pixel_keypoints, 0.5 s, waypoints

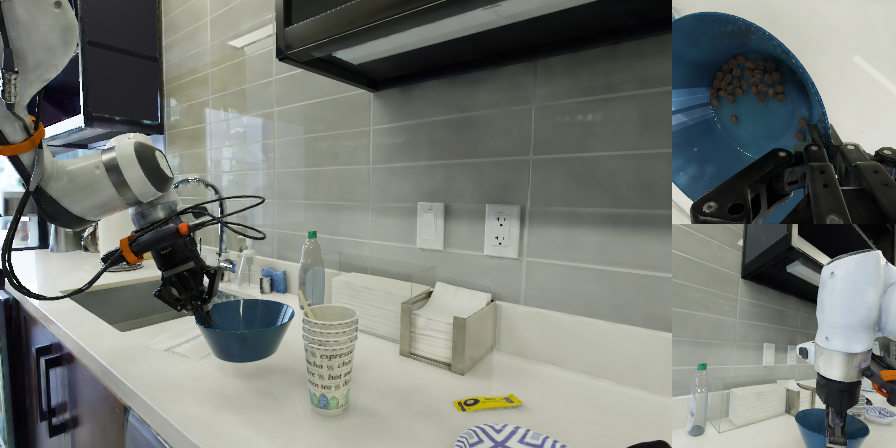R -241 174 695, 38 92 6, -92 37 12, 4. Camera 341, 1 -100 -9

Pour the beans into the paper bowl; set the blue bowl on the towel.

R314554368344658353335662357
